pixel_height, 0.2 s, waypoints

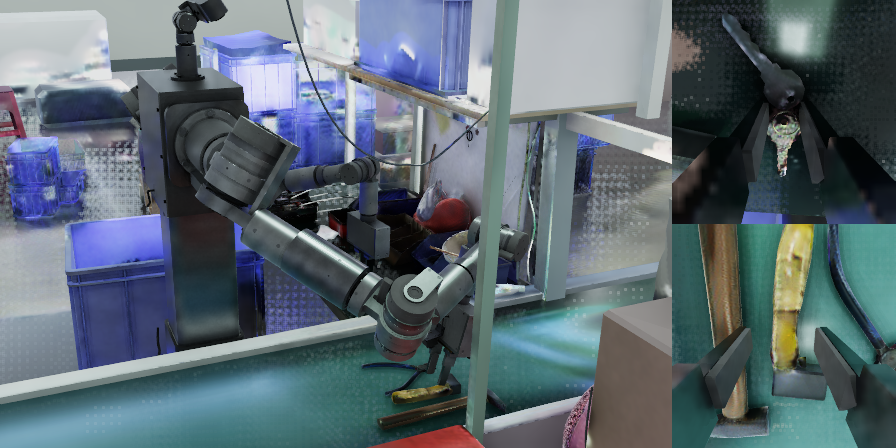R 200 816 1372, -24 97 -11, -38 1 93, 39. L 83 854 1946, -1 100 0, 47 0 -88, 19. Camera 871, 0 34 94, 100 0 0

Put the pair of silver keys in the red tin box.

R437373055500500500499 L367264047499500499481
